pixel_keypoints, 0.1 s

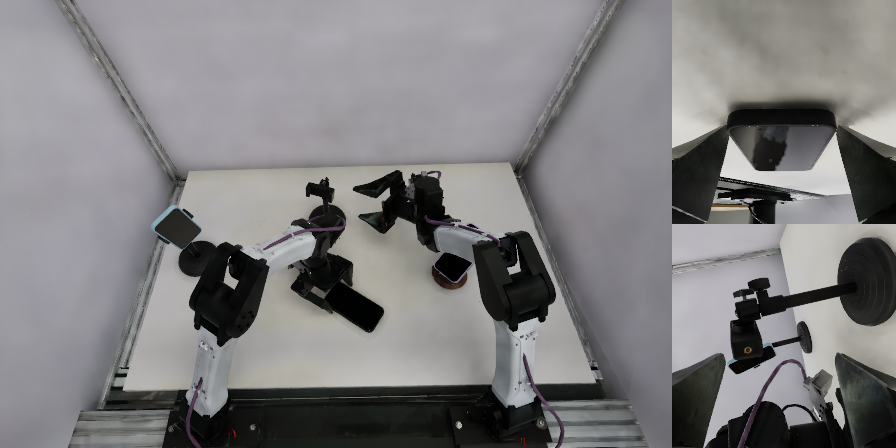R 70 -58 954, -72 -35 60, 20 72 67, 91. L 2 188 954, 16 63 76, 57 -69 45, 90. Camera 904, -2 -57 -82

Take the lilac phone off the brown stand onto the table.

R573490443532443465545489463 L492567491512578495487629491
